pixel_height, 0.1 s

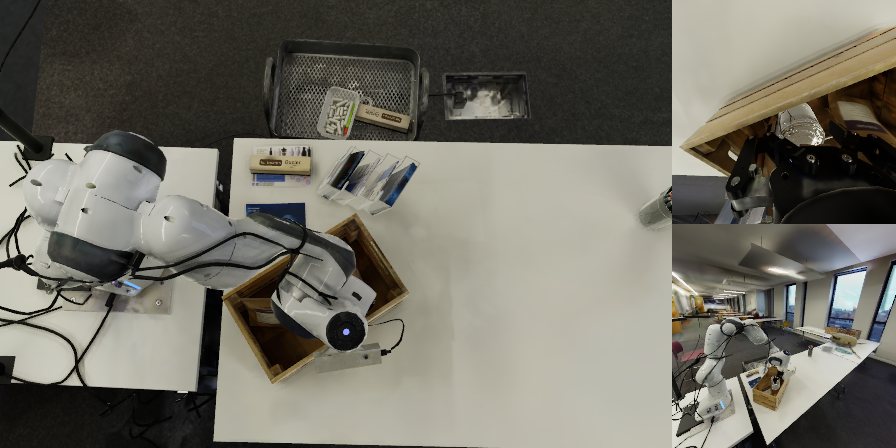R -10 1412 178, -7 97 23, -99 -4 -17, 88. Camera 1517, 0 97 26, 100 0 0

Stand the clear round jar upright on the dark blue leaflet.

R332308096501500495500
